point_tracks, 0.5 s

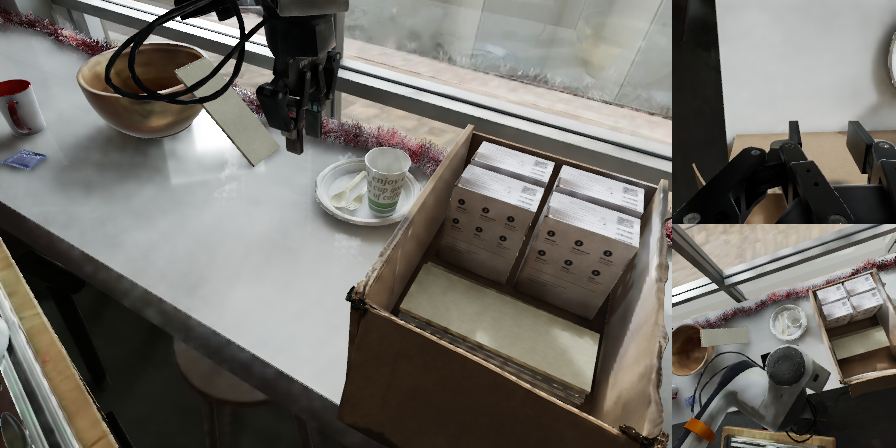R -40 -110 572, -1 74 67, 50 -58 64, 40. Camera 603, 2 -74 -68
0: (300.4, 40.4, 0.492)
1: (290.6, 147.8, 0.553)
2: (316.7, 126.4, 0.592)

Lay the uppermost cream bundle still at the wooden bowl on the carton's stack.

0: (299.1, 36.0, 0.492)
1: (287.8, 143.2, 0.555)
2: (314.6, 122.2, 0.593)
